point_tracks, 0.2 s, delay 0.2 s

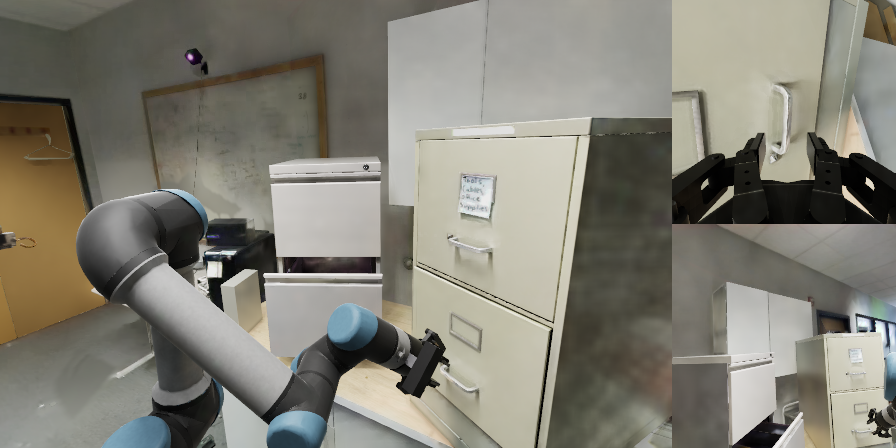R 217 314 715, 68 50 53, -51 85 -14, 38. Camera 749, -4 -97 -24
0: (405.1, 354.4, 0.652)
1: (443.7, 358.9, 0.719)
2: (430.9, 383.5, 0.711)

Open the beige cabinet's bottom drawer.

0: (415.0, 359.3, 0.671)
1: (450.4, 365.8, 0.737)
2: (440.7, 384.6, 0.731)
